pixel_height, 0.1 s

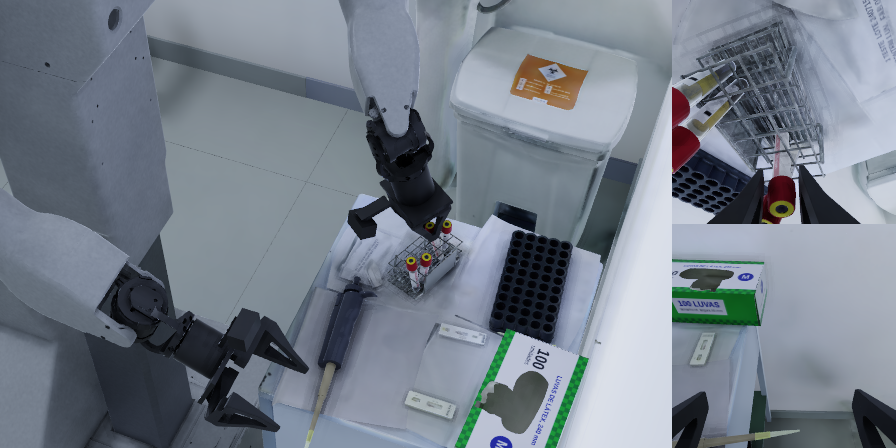R -63 1111 691, 86 38 -33, -36 1 -93, 89. L 137 1173 1015, 27 96 1, -44 11 89, 22. Base. Camera 1248, 0 75 66, 100 0 0

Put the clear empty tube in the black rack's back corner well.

R285395137500500500501 L428230075500500500494 B500500500
